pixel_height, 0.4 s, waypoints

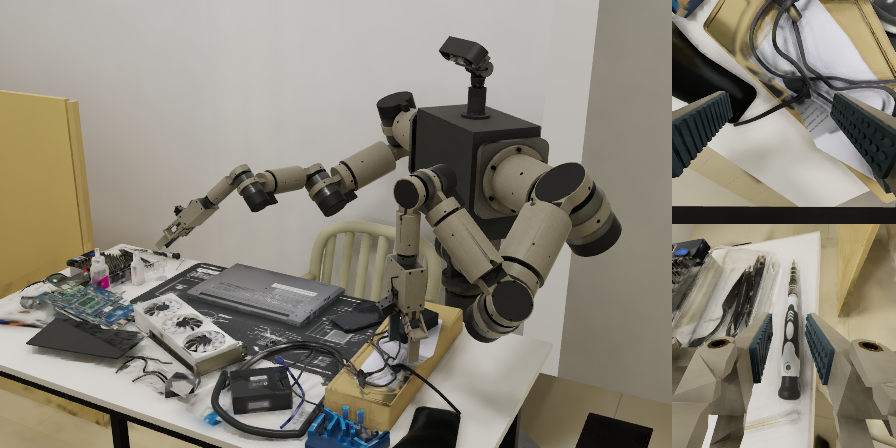R -475 790 2009, -72 68 13, 37 22 90, 27. L 126 723 1289, 0 100 2, -34 -2 94, 76. Camera 831, 0 34 94, 100 0 0

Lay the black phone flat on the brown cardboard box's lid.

R180222111522473538501
